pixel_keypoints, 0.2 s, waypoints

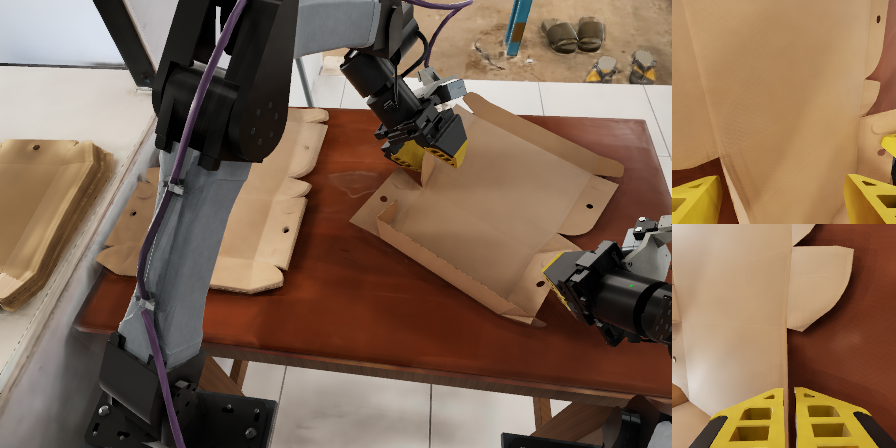R 268 62 562, -29 -16 94, 59 75 31, 1. L 147 -90 655, 65 68 36, 48 0 -88, 59. Camera 542, -8 -58 -81

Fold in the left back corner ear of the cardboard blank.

R806622500713567501719582499 L532282515607360524569376525
